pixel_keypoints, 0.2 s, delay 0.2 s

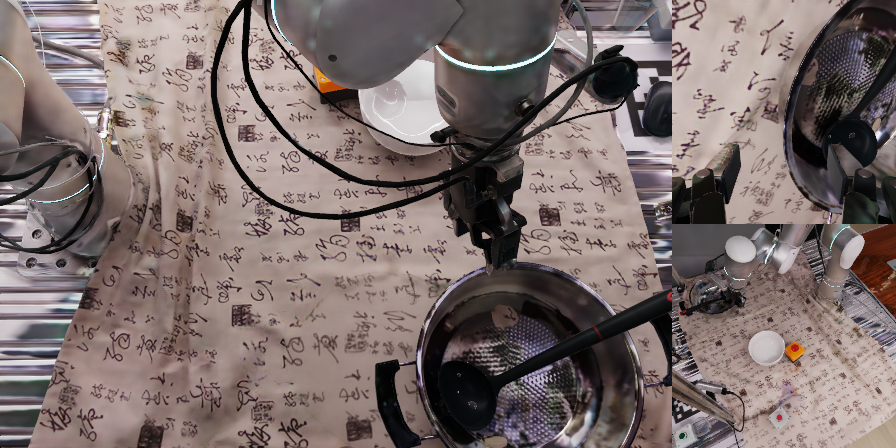R 179 33 725, 15 61 78, 42 67 -61, 61. Camera 832, 0 -36 -93

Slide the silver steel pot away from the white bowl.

R642488558622541547654604554
